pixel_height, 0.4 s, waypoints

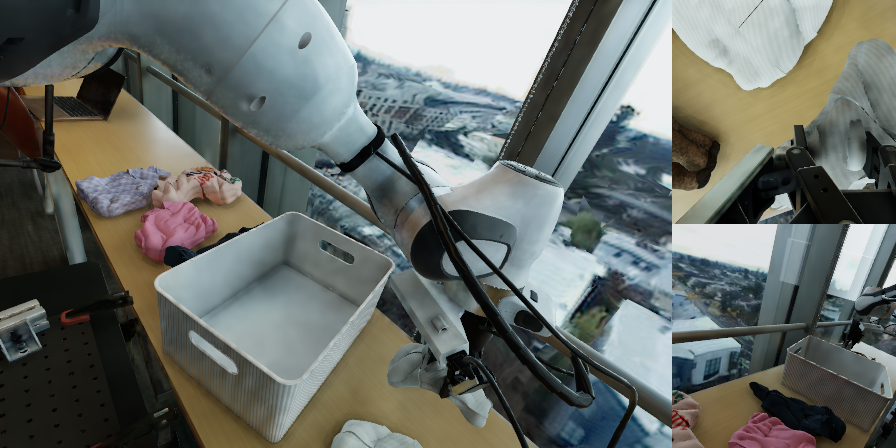R 261 424 330, 8 100 -2, -27 4 96, 39. Camera 552, 11 49 87, 98 -22 0

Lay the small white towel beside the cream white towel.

R428402077505499500461
